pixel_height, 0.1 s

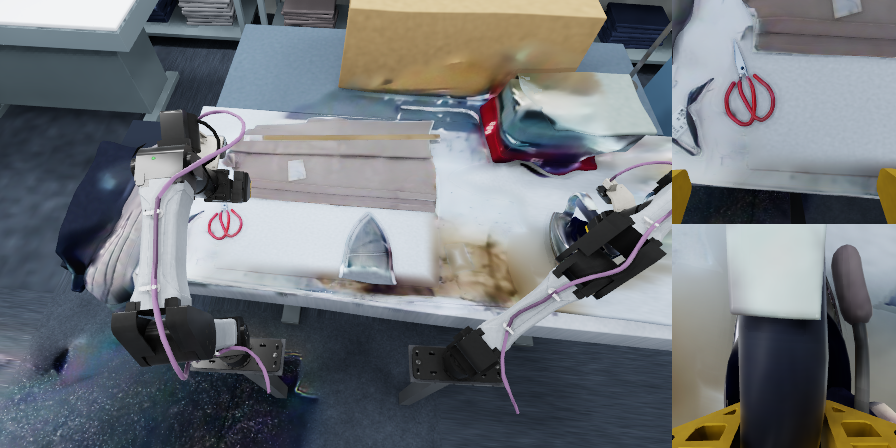R 625 796 433, -11 97 24, 98 8 16, 28. L -252 654 463, 2 89 46, 100 0 -4, 92. Camera 926, 0 87 50, 100 0 0

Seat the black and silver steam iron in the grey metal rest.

R604227147505500494472 L219189271500500500501
